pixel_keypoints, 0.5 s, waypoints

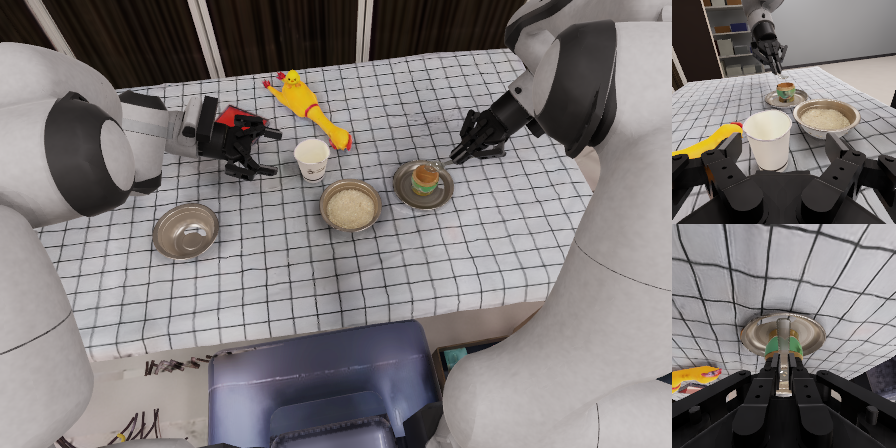R 269 -150 931, -64 57 52, 34 81 -48, 8. L -126 -151 911, 96 16 23, -5 90 -43, 83. Camera 819, 0 -50 -87

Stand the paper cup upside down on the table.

R669339499621392497625402501 L394412566449448561448390569
